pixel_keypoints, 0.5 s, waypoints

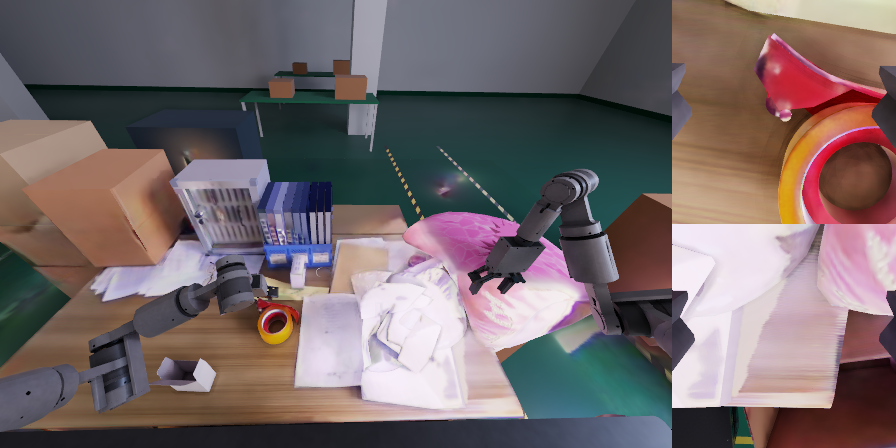R 453 202 688, -3 78 62, 100 0 5, 74. L -270 258 789, -12 49 86, 99 -4 17, 73. Base. Camera 812, 2 -77 -64

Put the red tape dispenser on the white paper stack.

R669560500634600500664600500 L423614444446620454415627454 B500500500
